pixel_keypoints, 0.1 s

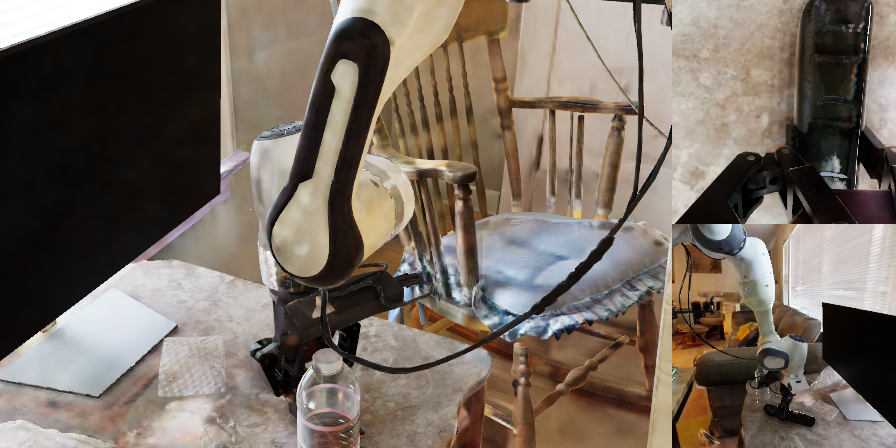R -28 217 1022, 8 92 38, -84 26 -48, 47. Camera 702, 0 -87 -49

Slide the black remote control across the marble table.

R468632501486754492468766510
